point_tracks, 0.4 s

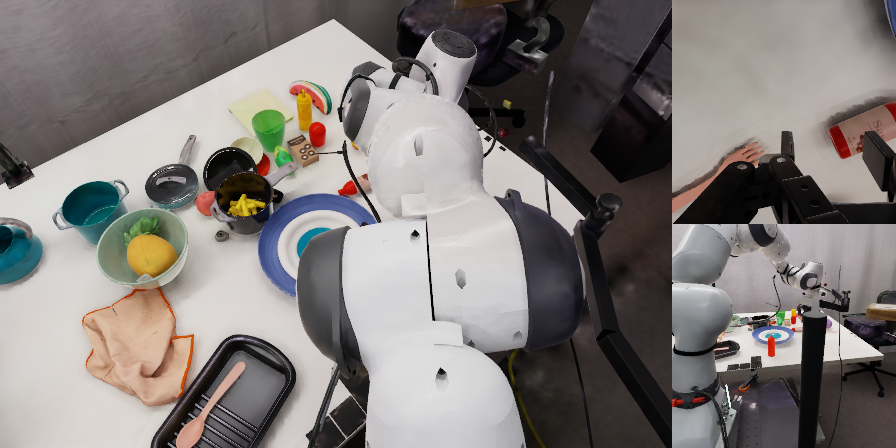R 120 -107 992, -14 45 88, -99 2 -17, 49. Camera 857, -1 -55 -83
0: (410.4, 136.4, 0.887)
1: (410.4, 172.1, 0.998)
2: (378.0, 172.0, 0.986)

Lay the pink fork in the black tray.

0: (424.2, 126.0, 0.907)
1: (431.5, 156.9, 1.019)
2: (398.9, 152.6, 1.023)
